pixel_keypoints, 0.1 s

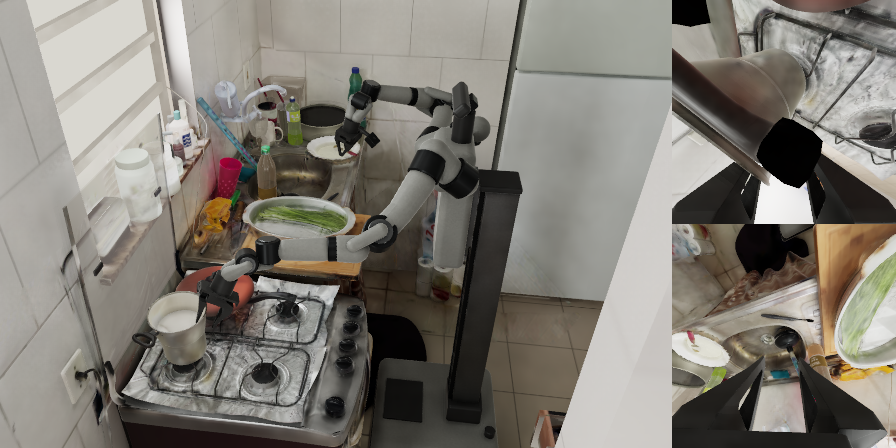R 30 -259 2088, -22 74 63, -47 49 -73, 41. L -331 248 1510, -44 88 17, 88 37 30, 41. Camera 1203, 0 -83 -56

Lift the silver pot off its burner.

R516347500513384502503396498 L389583499374645495367642503
